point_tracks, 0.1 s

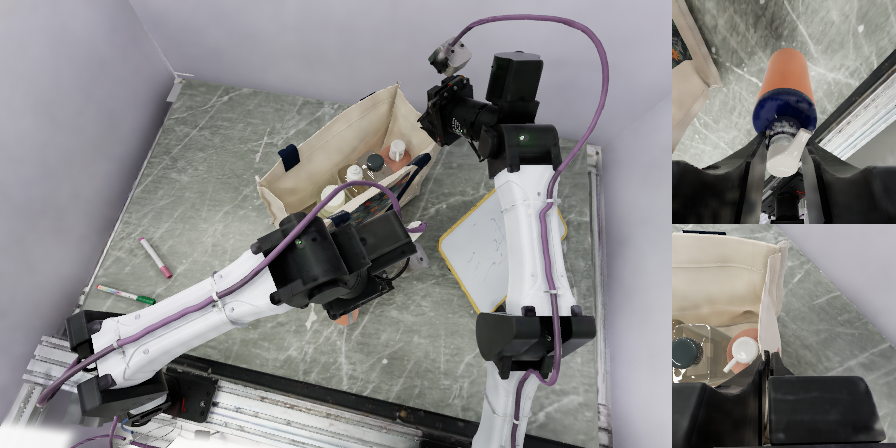R 164 -195 682, -53 -46 72, 79 -58 21, 5. L 9 115 592, 27 26 93, 39 85 -36, 28. Camera 811, -2 -36 -93
0: (474.4, 138.2, 0.597)
1: (418.3, 123.3, 0.680)
2: (428.0, 116.5, 0.685)
10: (318.3, 286.8, 0.481)
11: (347.5, 308.1, 0.583)
12: (335.8, 281.2, 0.600)

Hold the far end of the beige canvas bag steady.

0: (473.7, 138.2, 0.597)
1: (418.4, 122.3, 0.680)
2: (426.2, 116.7, 0.684)
10: (326.4, 290.6, 0.517)
11: (351.4, 299.7, 0.625)
12: (346.6, 289.1, 0.632)
